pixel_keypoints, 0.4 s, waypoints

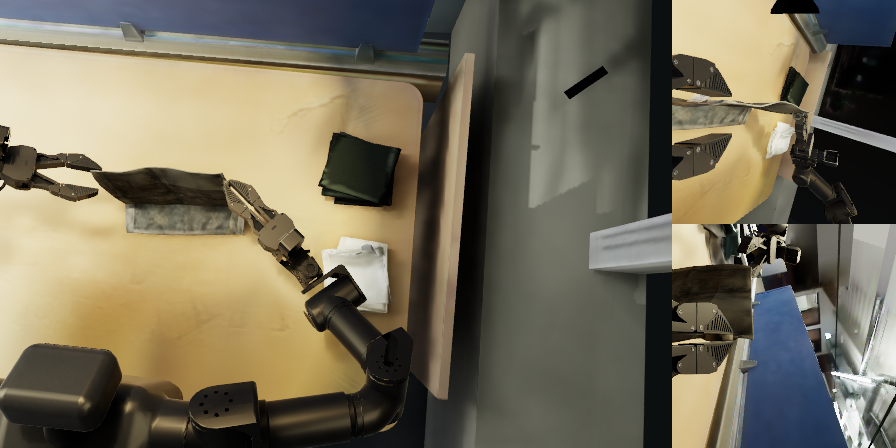R -233 -81 1243, -71 -71 7, 69 -66 28, 9. L -532 -96 1239, 91 16 37, -1 93 -38, 46. Camera 1435, 0 -13 -99

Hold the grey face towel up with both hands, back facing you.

R430472517394419530402413529 L189392518244446508254374526
